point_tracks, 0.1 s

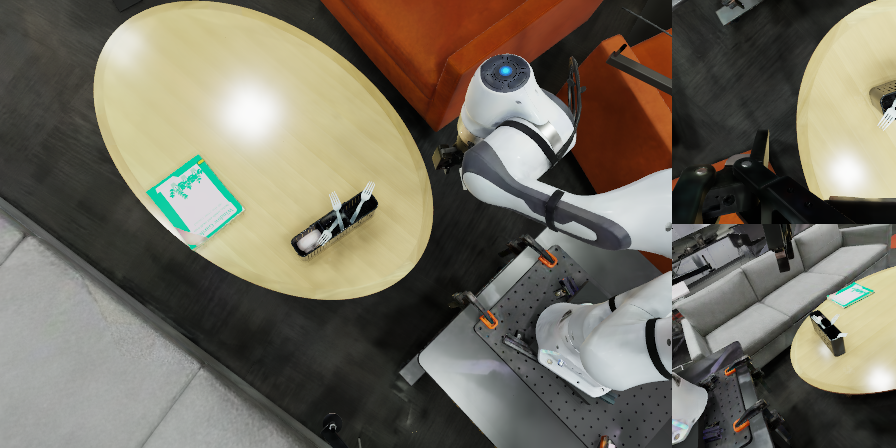R 269 -119 1089, 9 29 95, -98 22 2, 88. Camera 1536, 0 -22 -97
0: (477.6, 139.4, 0.975)
1: (494.1, 159.5, 1.088)
2: (442.0, 171.4, 1.090)

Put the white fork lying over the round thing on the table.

0: (458.4, 147.8, 0.998)
1: (475.6, 170.0, 1.110)
2: (423.7, 176.7, 1.113)
